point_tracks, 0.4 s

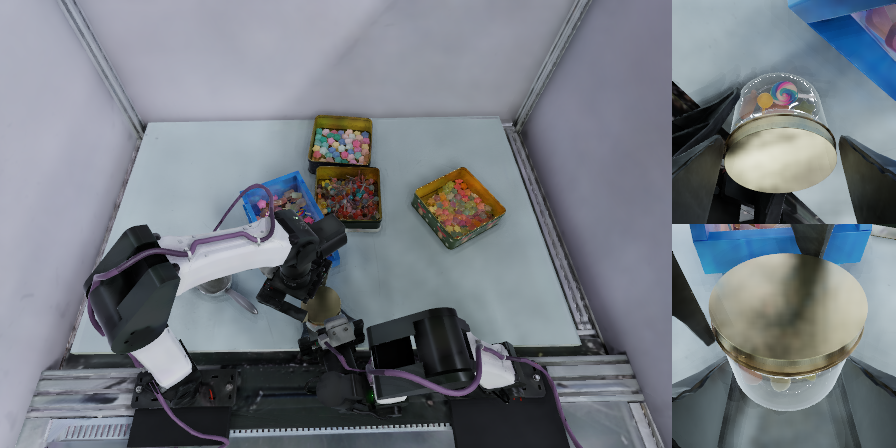R -26 208 854, -31 -76 57, 95 -27 16, 80. L -54 158 827, -9 49 87, 42 -77 48, 83. Camera 859, 1 -53 -85
0: (341.9, 373.4, 0.787)
1: (302.1, 326.8, 0.847)
2: (345.9, 312.5, 0.862)
10: (312.5, 277.7, 0.723)
11: (320.8, 278.2, 0.852)
12: (299.0, 320.3, 0.803)

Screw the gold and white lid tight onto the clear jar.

0: (342.0, 373.5, 0.787)
1: (311.2, 323.9, 0.850)
2: (337.3, 315.4, 0.859)
10: (310.3, 283.1, 0.734)
11: (317.5, 291.8, 0.852)
12: (298.0, 312.5, 0.826)
